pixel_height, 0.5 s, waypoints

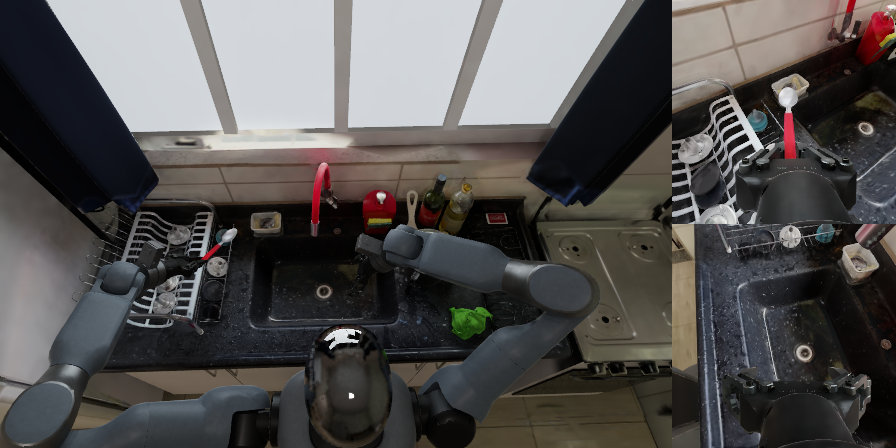R 41 1067 480, -43 90 9, 21 0 98, 102. L -412 1047 538, 33 75 58, 86 1 -52, 17. Camera 1232, 0 84 54, 100 0 0

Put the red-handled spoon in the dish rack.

R349280165500500500501 L168253163507458496483
